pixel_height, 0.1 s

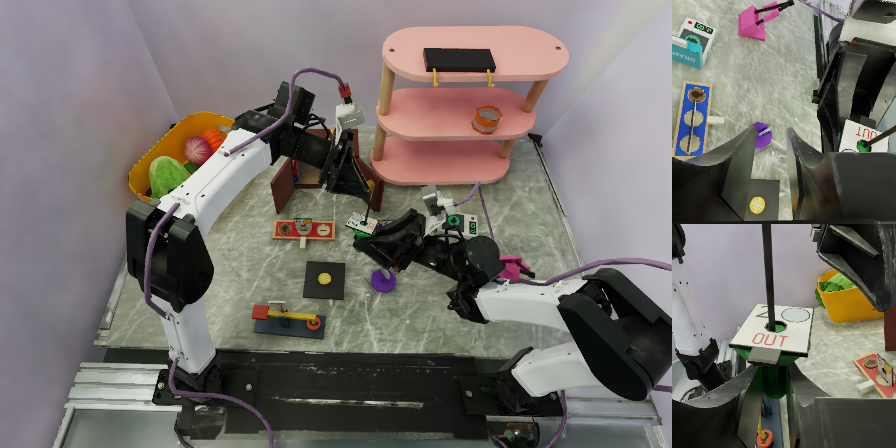R 52 600 364, -91 -28 29, 20 32 93, 18. L 57 574 464, 94 32 -15, -2 -39 -92, 25. Camera 846, 1 83 55, 100 -1 0

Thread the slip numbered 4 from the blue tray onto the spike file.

R362239245500500500482 L371193233512502514500
